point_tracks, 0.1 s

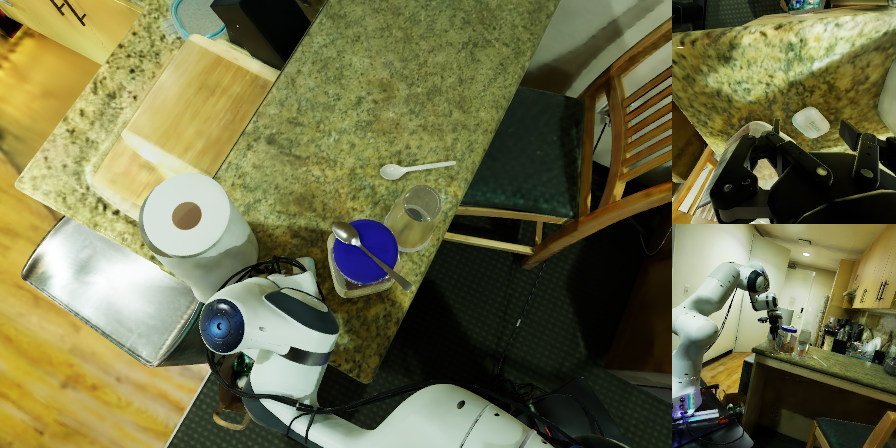R -73 118 951, 22 -4 97, -83 -53 16, 78. Camera 997, 0 -26 -97
0: (278.4, 296.0, 0.834)
1: (319.5, 298.4, 0.943)
2: (278.6, 270.9, 0.959)

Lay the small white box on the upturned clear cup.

0: (279.0, 289.0, 0.839)
1: (320.7, 290.7, 0.948)
2: (280.2, 261.9, 0.963)
